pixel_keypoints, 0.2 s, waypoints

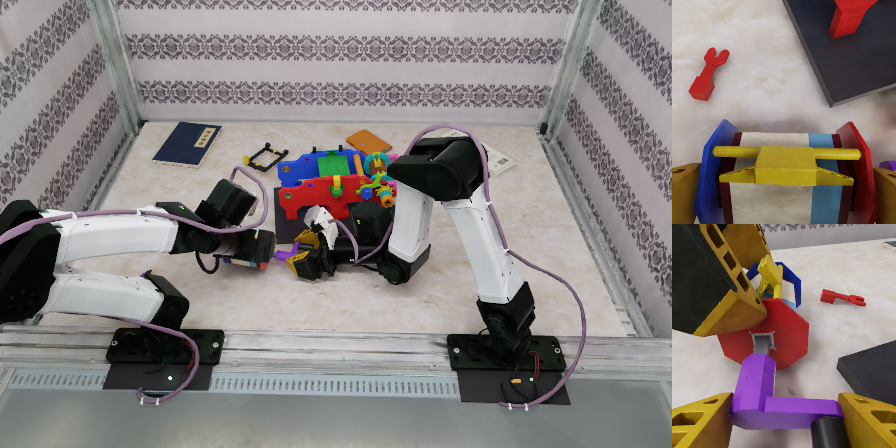R -83 58 1083, -95 4 31, 22 -63 74, 53. L -184 37 1063, 16 8 98, 97 16 -17, 82. Camera 820, 0 -73 -69

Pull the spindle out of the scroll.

R524541498467554514471539486 L386523501421531505393523497
